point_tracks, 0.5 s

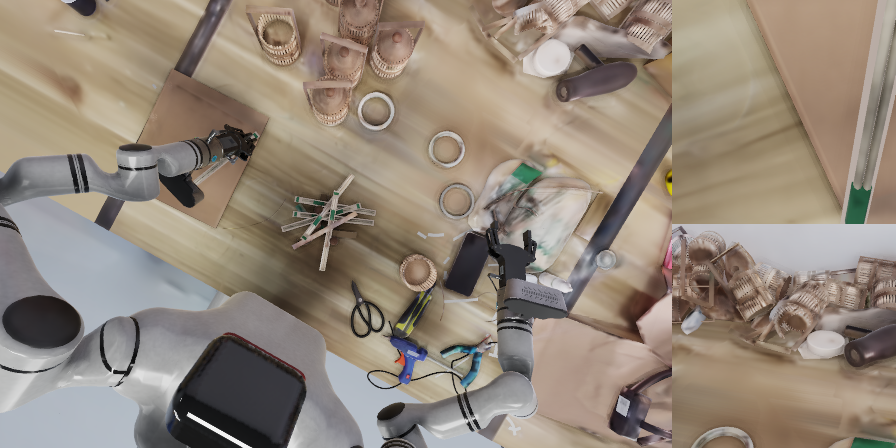R 372 18 766, 23 -81 53, 96 27 1, 66. L -208 -205 871, 36 -35 86, -63 -77 -5, 9. Camera 961, 0 6 -100
0: (512.6, 283.3, 0.702)
1: (491.5, 226.9, 0.766)
2: (530.0, 237.9, 0.766)
10: (218.2, 147.7, 0.767)
11: (246.1, 134.6, 0.870)
12: (253.9, 144.1, 0.872)

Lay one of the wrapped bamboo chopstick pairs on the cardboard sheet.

10: (187.1, 132.7, 0.766)
11: (217.6, 119.5, 0.868)
12: (223.9, 125.1, 0.868)
